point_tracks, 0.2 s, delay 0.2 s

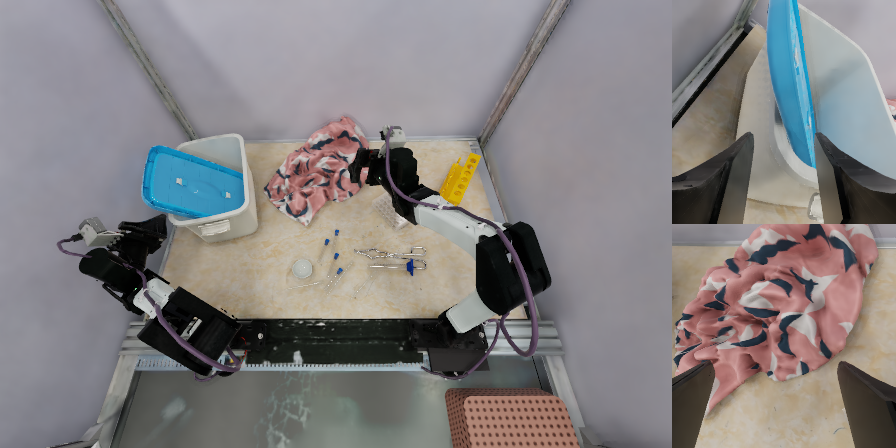R 87 -170 829, -36 -63 69, 92 -12 37, 89. L -487 -6 758, -20 -83 52, 78 -45 -43, 44. Camera 859, -3 -48 -87
0: (385.0, 188.5, 0.746)
1: (348.7, 167.2, 0.809)
2: (381.4, 165.6, 0.849)
10: (148.3, 262.0, 0.695)
11: (161.2, 216.4, 0.744)
12: (149.2, 227.2, 0.772)

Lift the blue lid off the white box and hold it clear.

0: (385.0, 188.4, 0.746)
1: (348.7, 167.1, 0.808)
2: (381.4, 165.5, 0.849)
10: (147.7, 261.4, 0.694)
11: (161.0, 215.0, 0.739)
12: (148.6, 225.2, 0.767)
